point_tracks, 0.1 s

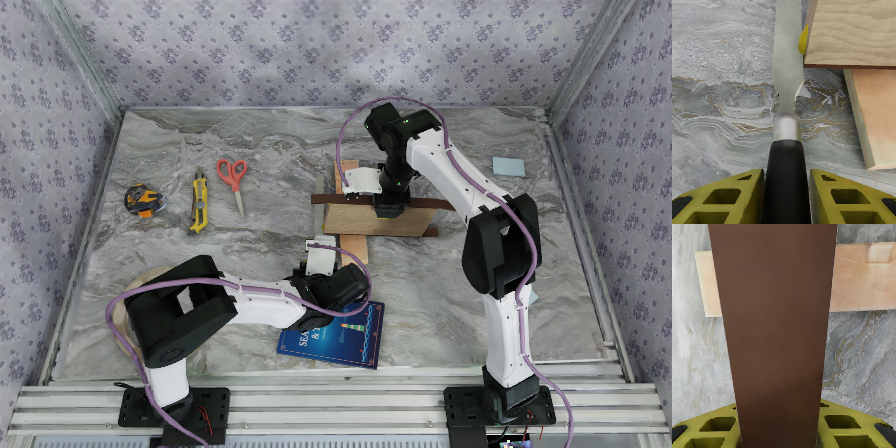R 98 -37 992, -14 48 87, -2 -88 48, 22. L -38 88 1017, -4 -38 92, 100 3 5, 21. Camera 971, 0 -49 -87
0: (397.7, 173.2, 0.888)
1: (384.1, 215.1, 0.982)
2: (382.7, 197.8, 1.002)
10: (318.5, 294.1, 0.906)
11: (327.7, 265.4, 1.019)
12: (308.6, 264.9, 1.016)

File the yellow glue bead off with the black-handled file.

0: (395.5, 176.1, 0.894)
1: (383.1, 214.0, 0.992)
2: (382.1, 205.9, 1.002)
10: (315.4, 299.8, 0.904)
11: (323.7, 270.7, 1.016)
12: (314.3, 270.3, 1.016)
